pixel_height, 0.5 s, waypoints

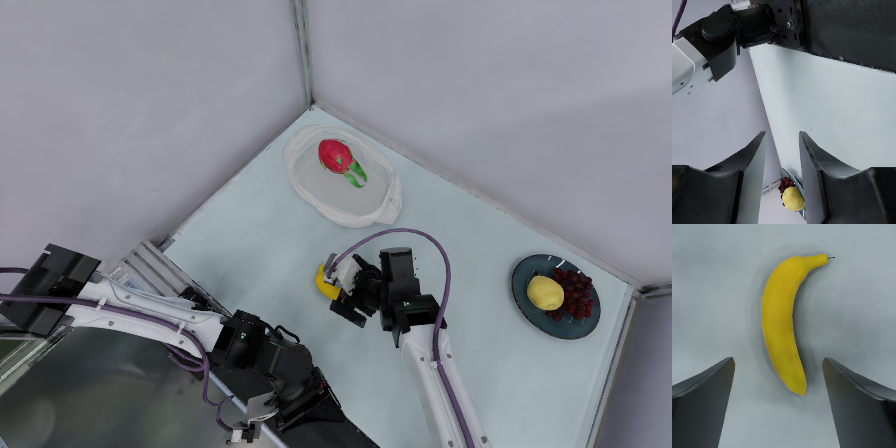R 33 660 119, -63 72 29, 41 -1 91, 74. L -3 620 -111, 47 50 -73, -27 87 42, 28. Camera 751, 0 91 41, 100 0 0

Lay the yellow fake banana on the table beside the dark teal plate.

R345298043500496501501 L334413131500500500501
